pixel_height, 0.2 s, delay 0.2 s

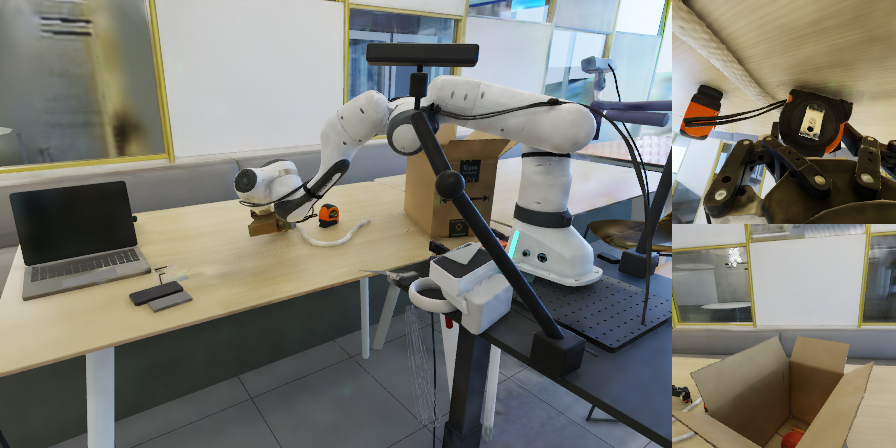R -196 454 1374, 15 59 80, -98 20 3, 72. Camera 496, 0 33 95, 100 0 0

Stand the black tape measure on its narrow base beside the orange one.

R280220034503501498459
